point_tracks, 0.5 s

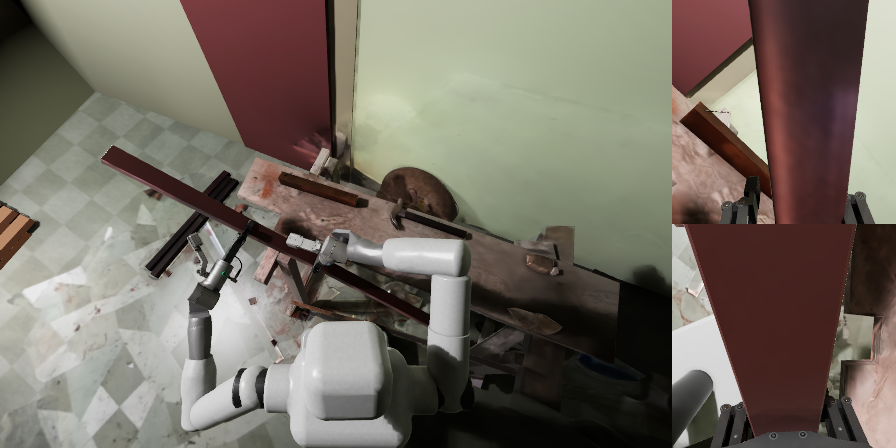R -71 139 1140, -29 25 92, 34 -87 34, 46. L -291 5 1029, 40 -84 37, 51 -13 -85, 53. Camera 1174, -1 -40 -92
0: (324.9, 257.1, 1.029)
1: (313.3, 270.4, 1.129)
2: (319.8, 253.9, 1.152)
10: (228.5, 257.5, 0.984)
11: (250.8, 224.1, 0.998)
12: (244.8, 227.0, 1.060)

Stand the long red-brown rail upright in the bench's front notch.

0: (328.0, 266.2, 1.113)
1: (311.8, 268.7, 1.211)
2: (313.7, 264.0, 1.218)
10: (238.3, 262.4, 0.991)
11: (262.7, 230.8, 1.011)
12: (251.3, 230.2, 1.062)
